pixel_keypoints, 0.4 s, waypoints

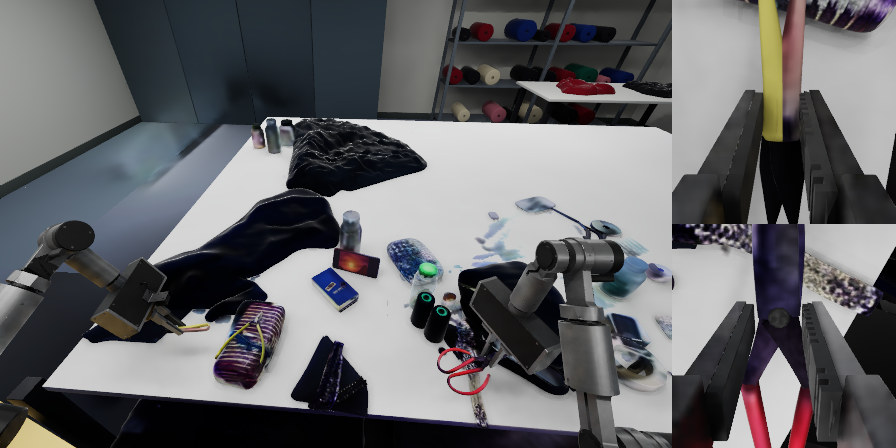R 337 295 640, 0 79 61, 32 57 -75, 18. L -383 252 709, 45 72 54, 13 54 -83, 13. Base. Camera 763, 0 -79 -61

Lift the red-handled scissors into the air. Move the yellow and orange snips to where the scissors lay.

R671652500649694489655705511 L373608533406655538406646522
